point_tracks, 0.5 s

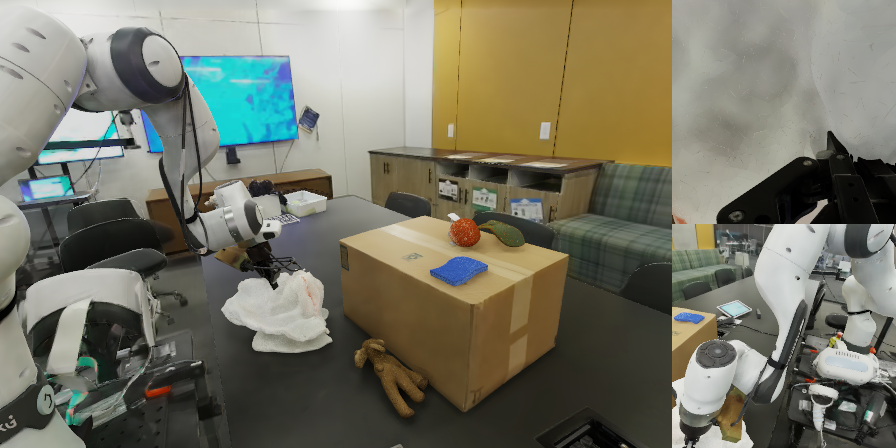R -193 188 1019, 25 85 47, -72 -16 68, 0. Camera 607, -7 -95 -30
0: (259.5, 253.5, 0.963)
1: (275.5, 285.7, 1.012)
2: (271.7, 283.9, 1.026)

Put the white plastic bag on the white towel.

0: (260.5, 257.6, 0.972)
1: (276.9, 288.7, 1.023)
2: (273.1, 286.8, 1.036)
